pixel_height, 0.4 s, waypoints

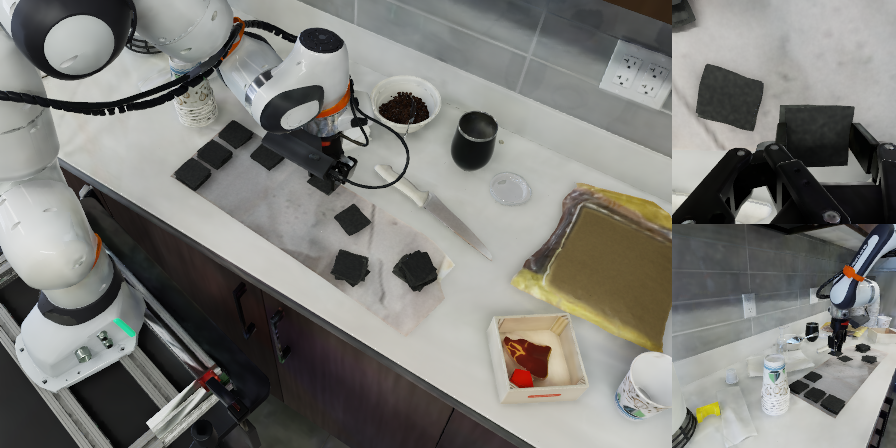R -24 978 779, 0 100 0, -80 0 60, 49. Camera 1043, 0 82 57, 100 0 0

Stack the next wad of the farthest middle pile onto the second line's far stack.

R283155053500501499459
